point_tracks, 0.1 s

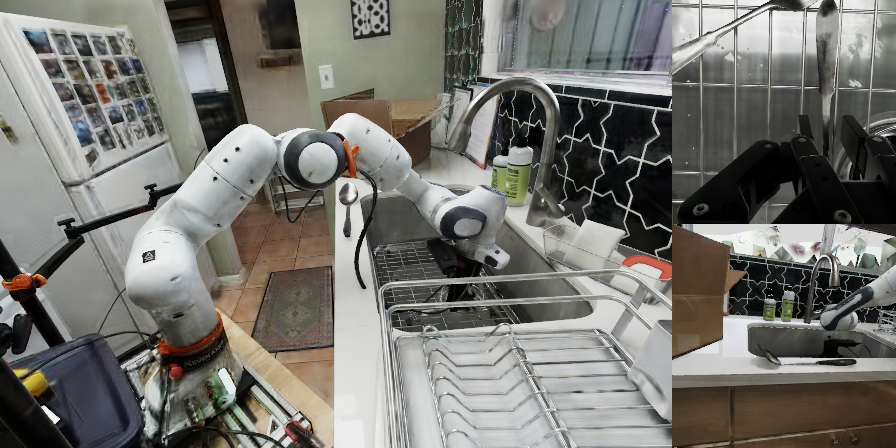R 329 227 934, -15 90 42, -3 -42 91, 29. Camera 707, -12 -89 -44
0: (465.3, 268.6, 0.884)
1: (455.2, 309.9, 0.912)
2: (449.3, 298.9, 0.956)

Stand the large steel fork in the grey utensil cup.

0: (467.6, 271.1, 0.887)
1: (458.1, 312.1, 0.916)
2: (452.2, 300.7, 0.961)
